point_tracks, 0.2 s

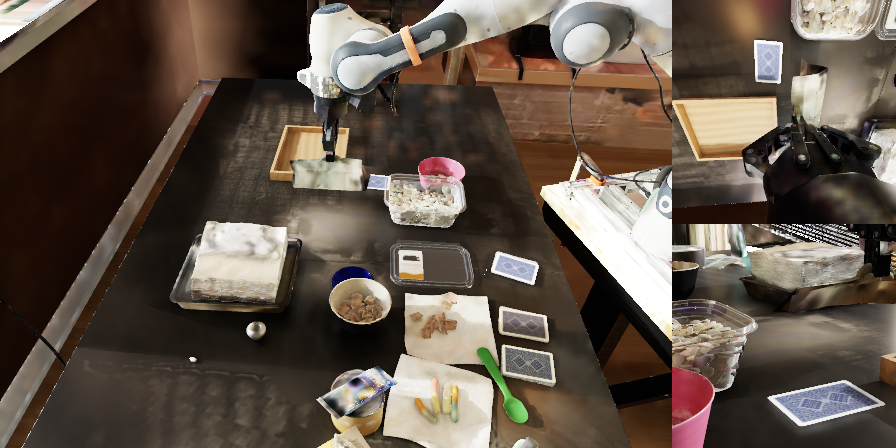R -13 -165 1243, -1 77 63, -9 63 -77, 9. Camera 770, 0 -77 -64
0: (330.7, 110.3, 1.166)
1: (331.2, 152.5, 1.254)
2: (330.1, 158.8, 1.232)

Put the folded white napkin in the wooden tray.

0: (331.3, 108.3, 1.164)
1: (331.9, 151.3, 1.249)
2: (331.1, 155.8, 1.233)
